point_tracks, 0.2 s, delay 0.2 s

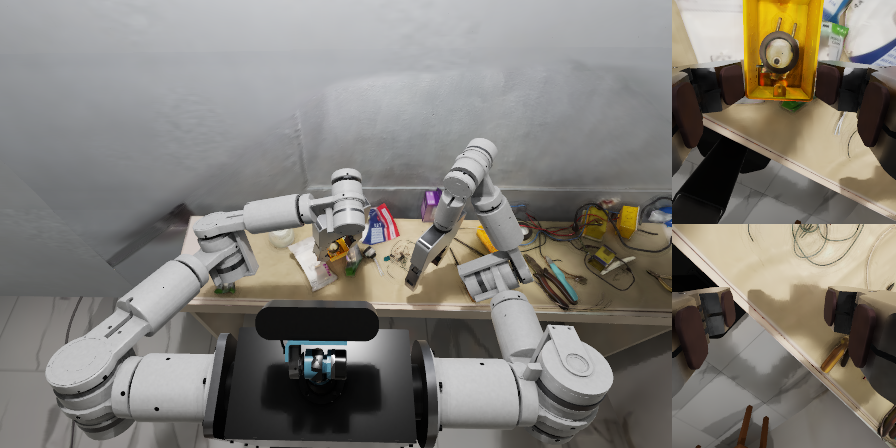R 264 148 1216, 2 51 86, 73 -60 34, 101. L 4 80 1276, -5 40 92, 88 -42 23, 63. Camera 1245, -2 -51 -86
0: (430.4, 255.2, 1.113)
1: (410.0, 285.8, 1.196)
2: (436.2, 260.2, 1.237)
10: (339.4, 235.1, 1.167)
11: (348.8, 243.6, 1.286)
12: (325.7, 254.9, 1.267)

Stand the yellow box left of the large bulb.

0: (429.7, 255.0, 1.113)
1: (409.3, 285.5, 1.196)
2: (435.3, 259.9, 1.237)
10: (338.8, 232.8, 1.157)
11: (347.9, 241.7, 1.276)
12: (325.0, 252.8, 1.257)
